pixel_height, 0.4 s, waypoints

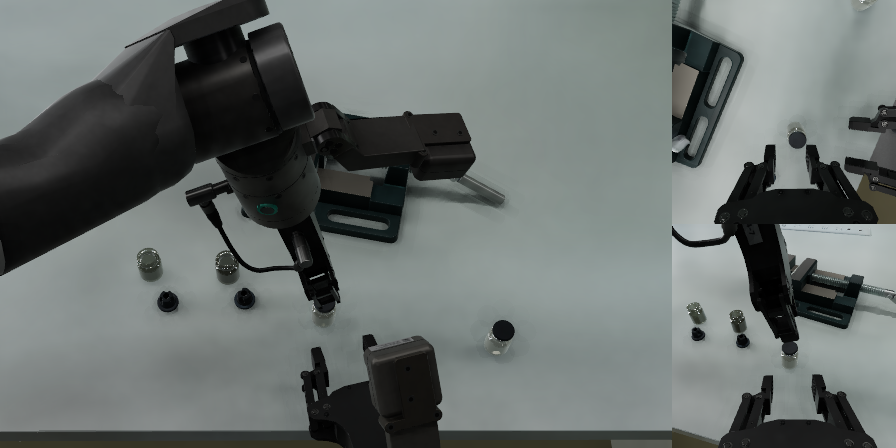R 37 688 282, -24 37 90, 96 0 26, 37. L 17 668 347, 22 97 5, 27 -1 -96, 29. Camera 735, 4 86 51, 100 -4 0

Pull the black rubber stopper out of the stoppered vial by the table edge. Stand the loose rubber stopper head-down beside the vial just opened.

R343346048500500500501 L324268070496500522501
